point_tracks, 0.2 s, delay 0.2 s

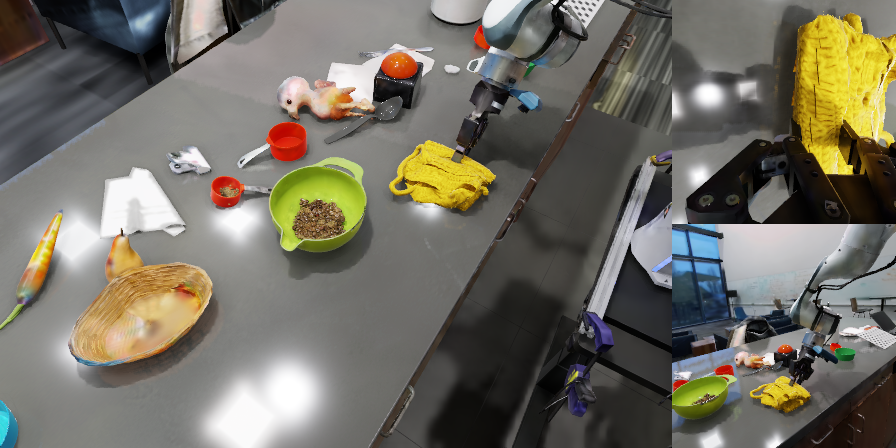R 276 -149 1000, -34 87 36, -48 17 -86, 37. Camera 743, 0 -61 -80
0: (485.0, 105.4, 0.956)
1: (462.9, 156.7, 1.024)
2: (456.8, 157.8, 0.976)

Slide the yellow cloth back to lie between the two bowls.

0: (484.9, 106.5, 0.957)
1: (461.3, 158.0, 1.011)
2: (458.5, 158.5, 0.989)
